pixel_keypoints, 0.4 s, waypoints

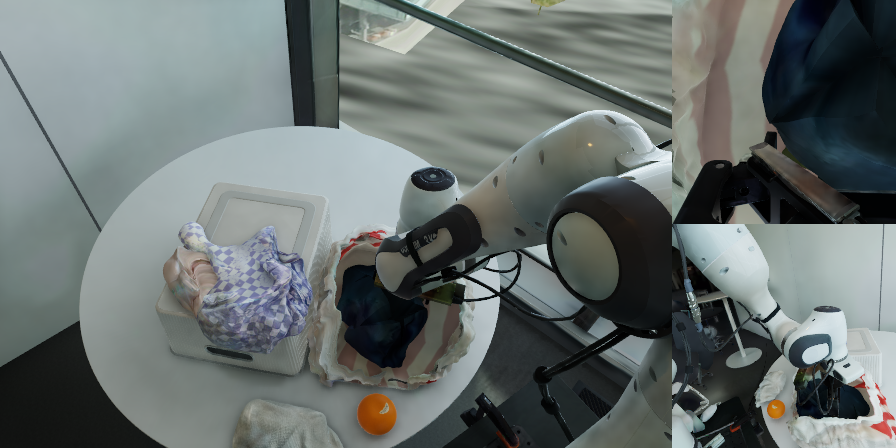R 148 150 1032, 0 66 76, -96 -22 19, 83. Camera 969, 0 -65 -76

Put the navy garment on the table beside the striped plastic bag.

R577558499594618499546599499
